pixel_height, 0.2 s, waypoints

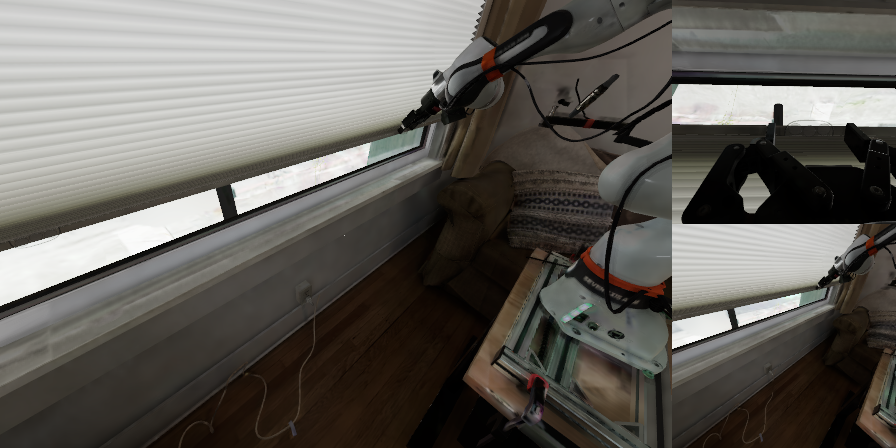R 283 261 965, -41 81 42, -71 0 -70, 75. Camera 813, 3 60 80, 100 -6 0

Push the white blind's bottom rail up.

R406130553500502500501
